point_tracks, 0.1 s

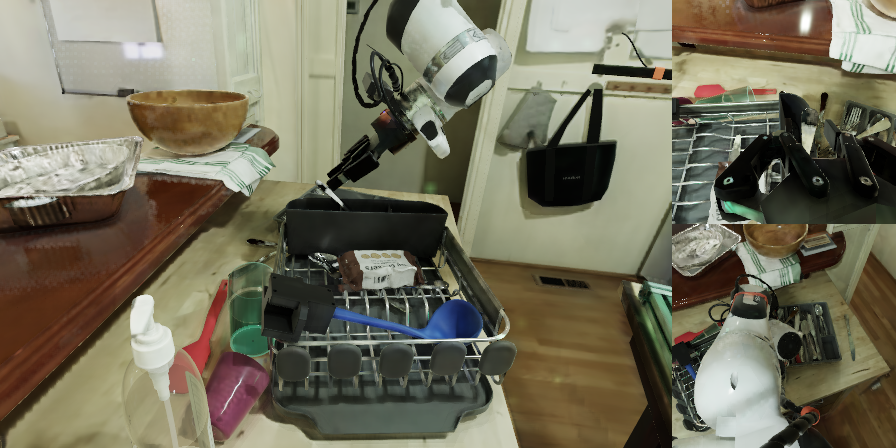R -4 -84 721, -76 57 30, 2 -44 90, 42. Camera 454, 4 -89 -45
0: (385.8, 137.7, 0.685)
1: (333.6, 184.8, 0.693)
2: (334.3, 173.4, 0.749)

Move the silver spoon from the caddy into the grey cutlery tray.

0: (376.9, 143.7, 0.696)
1: (325.7, 190.2, 0.703)
2: (326.8, 178.5, 0.759)
